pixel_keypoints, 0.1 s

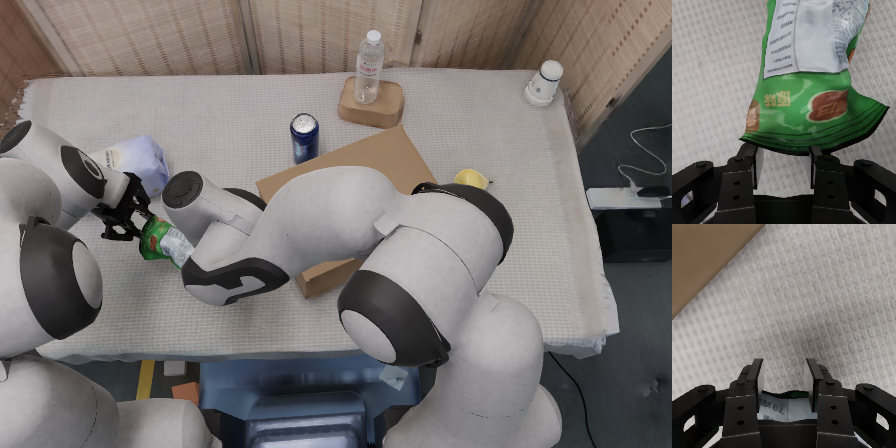R -209 84 1097, 8 42 90, -29 88 -38, 30. L -402 4 1103, 33 44 84, -30 89 -35, 30. Camera 1121, 2 -40 -92

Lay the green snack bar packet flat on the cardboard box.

R380521479400538483390575480 L282473500313535495325499499
